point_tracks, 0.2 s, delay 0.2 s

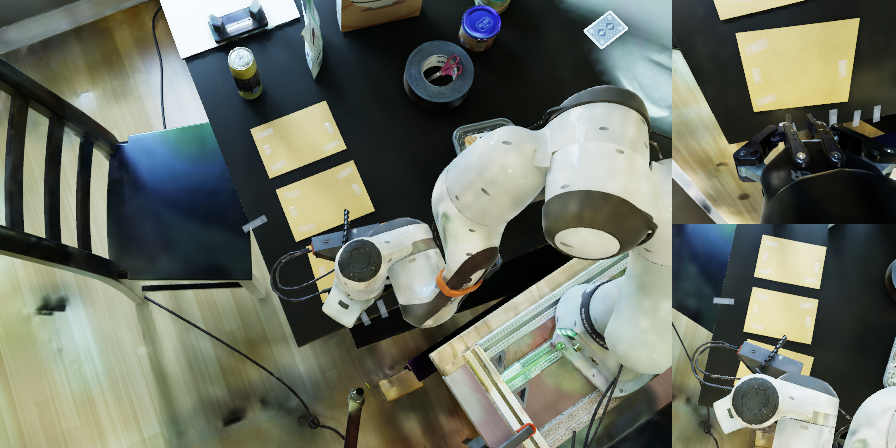R 55 149 1348, 5 27 96, 97 -22 1, 30. Camera 1383, -1 -25 -97
0: (362.0, 285.2, 1.232)
1: (350.7, 297.9, 1.347)
2: (374.2, 292.5, 1.348)

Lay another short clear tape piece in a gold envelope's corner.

0: (366.3, 310.6, 1.234)
1: (354.3, 322.9, 1.347)
2: (375.5, 311.5, 1.352)
